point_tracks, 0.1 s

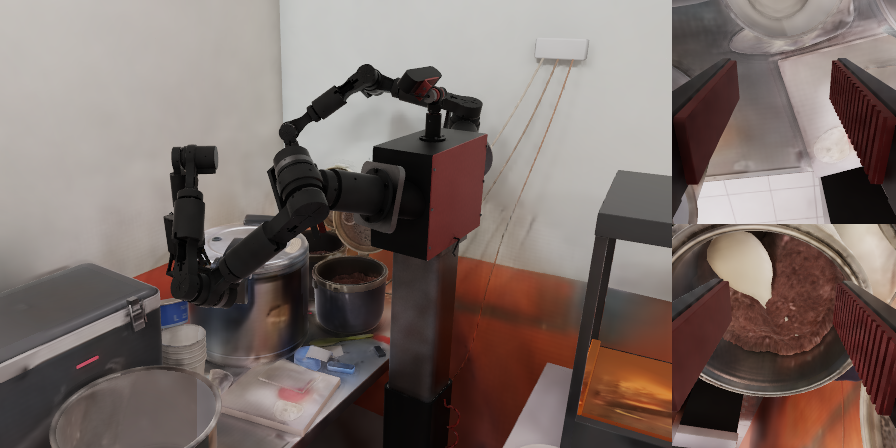R -56 30 2074, 29 93 23, 29 -32 90, 53. L -379 178 1580, 1 94 34, 66 -26 71, 49. Camera 1045, 0 -94 -34
0: (309.3, 200.0, 2.046)
1: (316.3, 236.3, 2.041)
2: (323.1, 229.2, 2.107)
10: (187.2, 249.5, 1.539)
11: (202.3, 287.5, 1.604)
12: (180.5, 296.5, 1.555)

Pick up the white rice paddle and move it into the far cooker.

0: (311.1, 202.7, 2.045)
1: (318.6, 239.1, 2.036)
2: (324.9, 231.6, 2.109)
10: (186.4, 244.0, 1.540)
11: (202.6, 282.2, 1.605)
12: (177.5, 290.9, 1.556)
